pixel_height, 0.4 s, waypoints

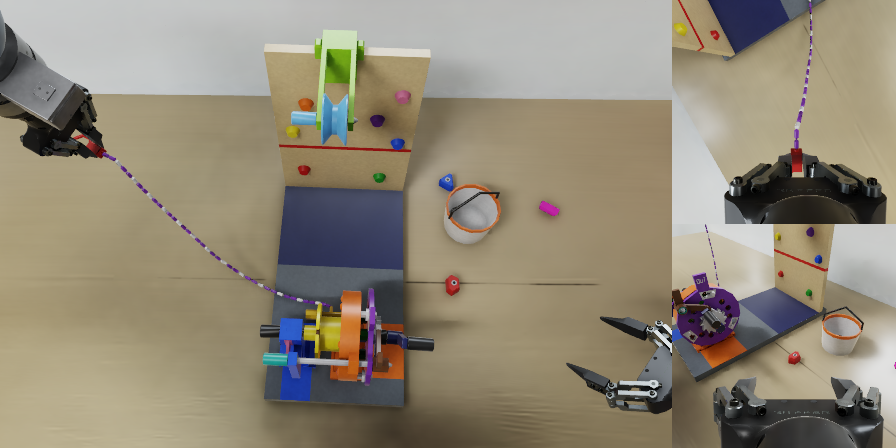R 332 736 190, -60 58 55, 68 0 74, 82. L -319 621 419, 2 97 23, -49 21 -85, 13. Camera 913, 0 90 45, 100 0 0

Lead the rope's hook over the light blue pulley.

R588343178500500500501 L141114403521520458487
